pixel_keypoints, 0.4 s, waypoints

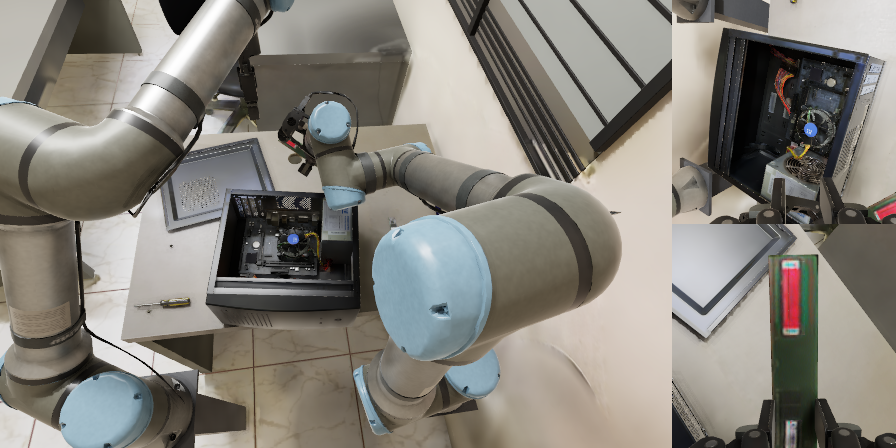R -60 -177 931, -17 0 99, 53 -84 9, 29. L -182 -246 776, 8 87 48, -25 -45 86, 26. Camera 980, 6 -49 -87

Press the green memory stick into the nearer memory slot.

R499412463489414469491392452 L448275559454354557457361553
